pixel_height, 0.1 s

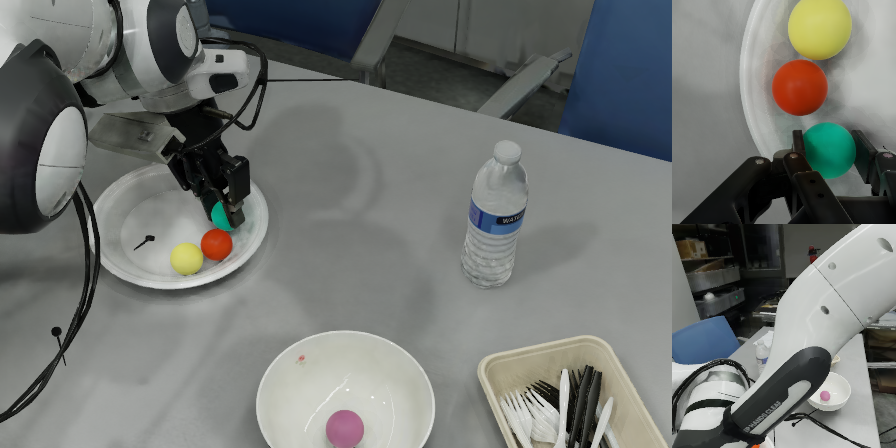R -141 803 817, 24 95 -19, -74 31 59, 39. Camera 835, 0 71 71, 100 0 0

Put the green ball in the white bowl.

R211187073499501500499
